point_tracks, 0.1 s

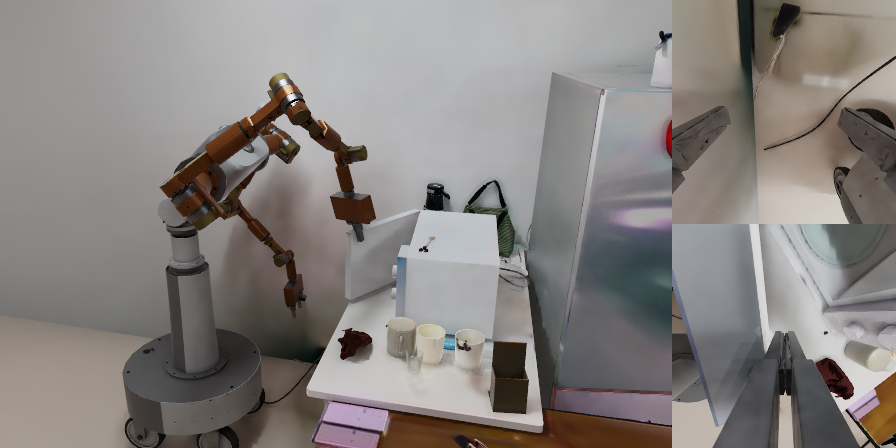R 81 44 1958, 25 91 33, 63 11 -77, 0. L -182 402 2755, 10 94 34, -21 35 -91, 84. Base. Camera 954, 0 -94 -34
0: (351.7, 204.0, 1.918)
1: (358.6, 236.9, 1.966)
2: (362.5, 237.7, 1.951)
10: (293.6, 287.1, 2.714)
11: (293.8, 315.8, 2.707)
12: (299.8, 305.0, 2.802)
base: (0.000, 0.000, 0.000)

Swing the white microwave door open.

0: (341.3, 200.7, 1.954)
1: (348.7, 232.9, 2.003)
2: (351.8, 234.0, 1.986)
